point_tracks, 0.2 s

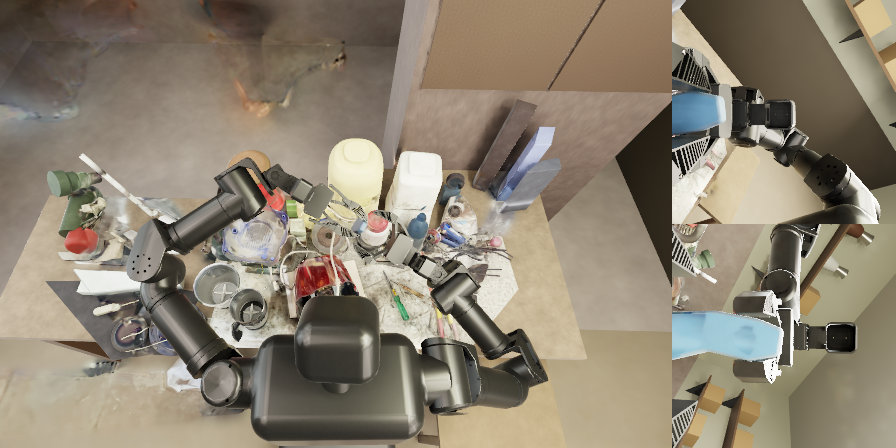R 61 4 956, -85 -51 -14, 52 -86 -4, 91. L 58 5 907, 85 51 14, -52 85 4, 37. Camera 1229, 0 -49 -87
0: (397.7, 248.5, 0.973)
1: (348.4, 243.8, 0.958)
2: (370.6, 207.1, 0.954)
10: (317.8, 200.9, 0.891)
11: (353.4, 236.0, 0.908)
12: (365.5, 216.4, 0.906)

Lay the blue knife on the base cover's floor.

0: (398.0, 248.4, 0.973)
1: (348.3, 244.4, 0.960)
2: (370.9, 206.7, 0.954)
10: (317.8, 200.9, 0.890)
11: (355.3, 233.0, 0.908)
12: (363.7, 219.3, 0.906)
